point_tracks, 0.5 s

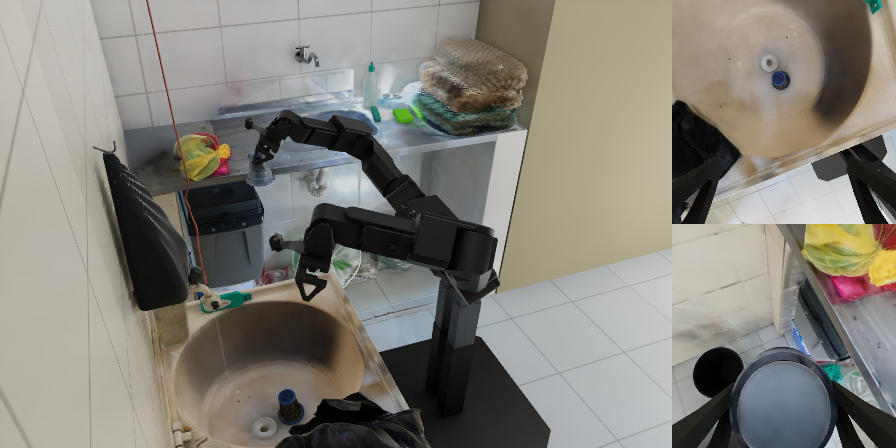R -266 -228 2015, -60 63 50, 6 -58 81, 68. L -59 131 1336, -21 80 56, 9 -56 82, 99. Base. Camera 1097, 0 -83 -56
0: (277.3, 132.2, 1.955)
1: (255.7, 163.4, 1.979)
2: (260.0, 150.7, 2.050)
10: (320.0, 240.5, 1.268)
11: (313.0, 265.8, 1.385)
12: (306.3, 299.5, 1.287)
base: (0.000, 0.000, 0.000)

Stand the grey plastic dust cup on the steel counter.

0: (275.0, 126.2, 1.992)
1: (254.6, 152.8, 2.040)
2: (258.4, 146.4, 2.077)
10: (319.8, 240.2, 1.268)
11: (313.2, 265.7, 1.385)
12: (306.5, 299.4, 1.286)
